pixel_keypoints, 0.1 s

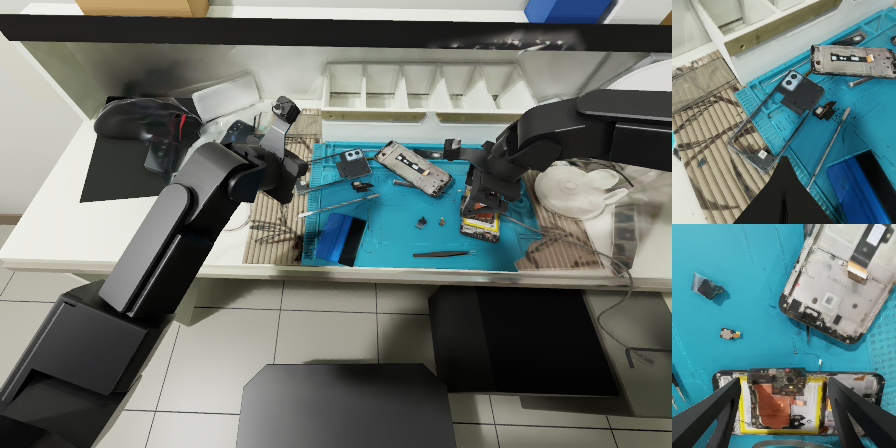R 257 -54 572, -20 42 88, 28 -84 47, 68. L -61 -99 520, 47 -21 86, 79 53 -31, 0. Base. Camera 509, 0 -50 -87

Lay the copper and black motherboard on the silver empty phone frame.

R678404508631491504635433508 L416421500469420500461412500
